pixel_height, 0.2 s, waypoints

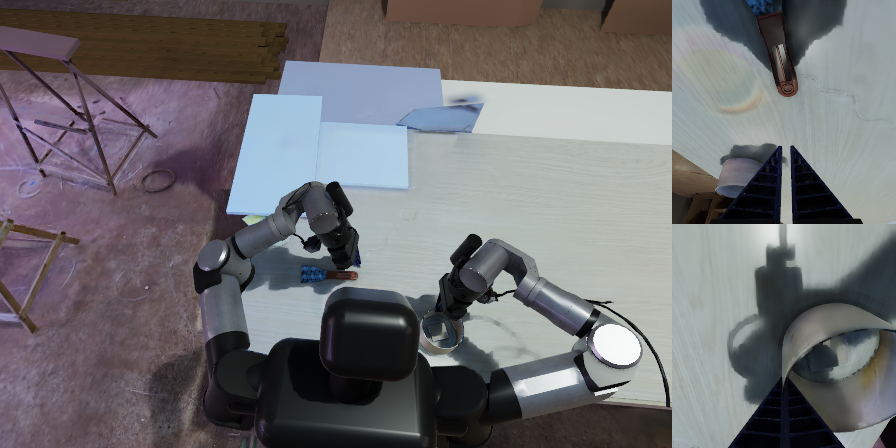R 293 1034 365, -9 100 -1, 0 -1 -100, 3. L 68 988 485, 34 94 -8, 21 0 98, 10. Camera 1140, 0 85 53, 100 -1 0

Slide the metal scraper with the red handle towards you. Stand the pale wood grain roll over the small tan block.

R438310107500500500497 L358264152500500500501
